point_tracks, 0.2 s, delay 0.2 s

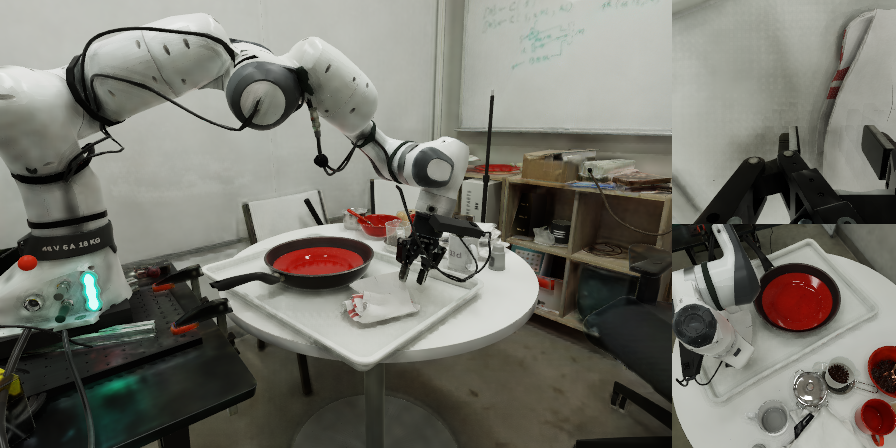R 186 134 955, -26 96 14, -88 -17 -45, 50. Camera 450, -3 -96 -28
0: (426.3, 232.0, 0.938)
1: (423.2, 280.2, 0.971)
2: (400.4, 277.1, 0.940)

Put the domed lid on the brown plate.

0: (427.0, 231.5, 0.936)
1: (423.8, 279.7, 0.970)
2: (400.9, 276.6, 0.938)
